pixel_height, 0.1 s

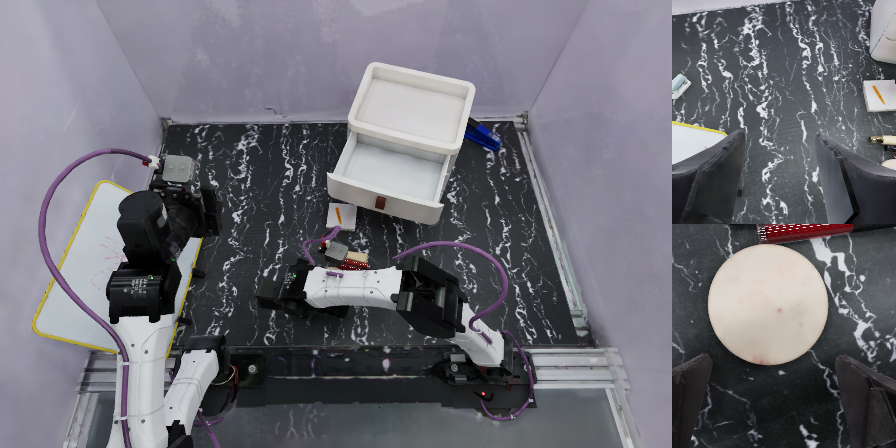R -33 940 348, 26 77 58, 93 -3 -37, 91. L -257 652 427, 13 31 94, 99 1 -14, 54. Camera 975, -1 87 50, 100 1 0

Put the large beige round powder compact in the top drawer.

R328287025501500501500 L205201322500500500501
